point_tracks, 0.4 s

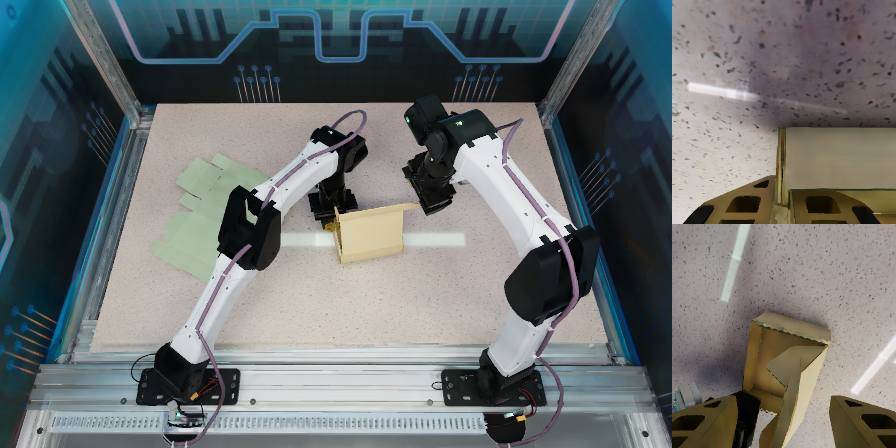R 171 -60 903, -6 31 95, 40 88 -26, 46. L -5 6 1052, 3 68 74, 98 -16 11, 6. Camera 946, 0 -50 -86
0: (436.8, 169.0, 0.789)
1: (413.5, 180.4, 0.912)
2: (428.2, 208.5, 0.894)
10: (331.9, 189.2, 0.963)
11: (339.3, 225.6, 1.053)
12: (328.5, 227.5, 1.050)

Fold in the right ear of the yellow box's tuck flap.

0: (431.3, 175.6, 0.819)
1: (410.4, 186.5, 0.942)
2: (424.6, 213.9, 0.923)
10: (331.9, 189.2, 0.963)
11: (338.2, 225.8, 1.053)
12: (329.8, 227.2, 1.051)
